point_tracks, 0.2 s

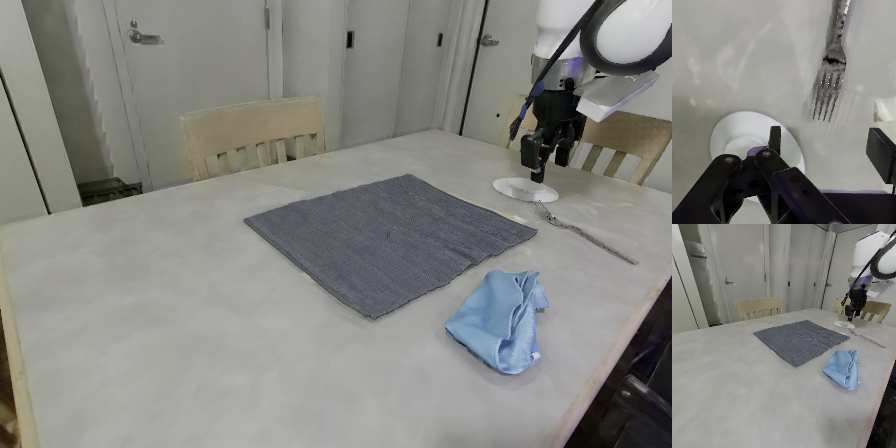R 395 -99 700, 24 76 61, -82 49 -29, 65. Camera 325, 5 -88 -48
0: (557.2, 109.1, 0.628)
1: (564.6, 160.3, 0.713)
2: (534.3, 180.8, 0.688)

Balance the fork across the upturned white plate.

0: (592.7, 100.0, 0.595)
1: (589.3, 161.2, 0.679)
2: (558.7, 177.4, 0.645)
